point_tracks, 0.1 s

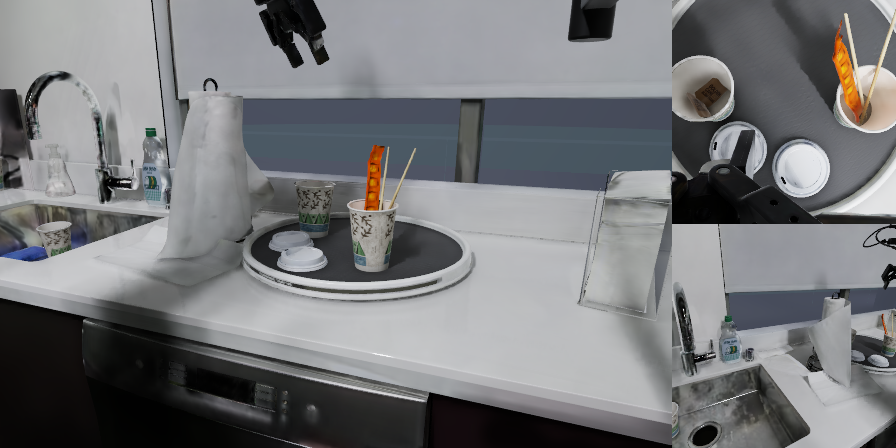R -42 -265 743, 42 78 48, 51 23 -83, 83. Camera 310, 0 -96 -27
0: (276.4, -8.4, 0.685)
1: (297.2, 67.0, 0.785)
2: (326.2, 63.2, 0.700)

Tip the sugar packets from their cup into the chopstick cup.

0: (277.9, -9.2, 0.688)
1: (298.2, 65.9, 0.789)
2: (327.4, 62.3, 0.703)
